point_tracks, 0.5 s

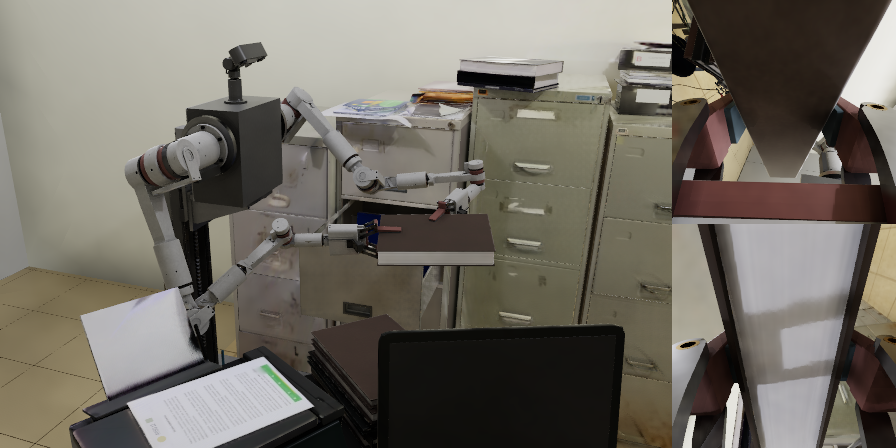R 170 40 1721, 99 -3 -12, 8 89 45, 46. L 278 9 1766, -56 41 -72, -7 -89 -45, 46. Camera 1007, 0 -94 -34
0: (354.2, 239.5, 1.735)
1: (397.0, 228.0, 1.706)
2: (397.7, 249.0, 1.735)
10: (451.7, 210.4, 1.852)
11: (433.6, 216.7, 1.751)
12: (433.6, 237.2, 1.781)

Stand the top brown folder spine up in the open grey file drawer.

0: (354.2, 239.5, 1.735)
1: (397.2, 234.2, 1.714)
2: (397.5, 242.8, 1.727)
10: (451.6, 210.4, 1.852)
11: (433.6, 223.9, 1.761)
12: (433.6, 230.2, 1.771)
